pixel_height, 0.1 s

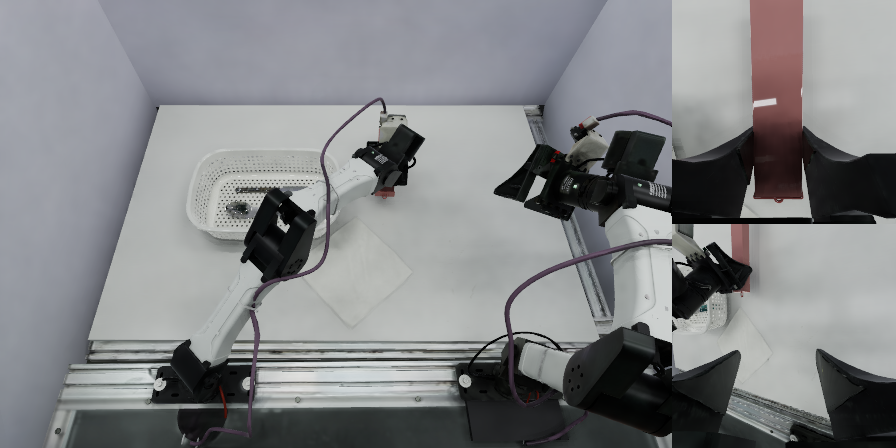R 350 628 425, -35 63 69, 86 50 -2, 83. L 126 798 604, 10 68 72, 100 -6 -8, 46. Camera 856, 0 87 50, 100 0 0

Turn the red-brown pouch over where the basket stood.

R516194231501499501501 L383183024498498506455
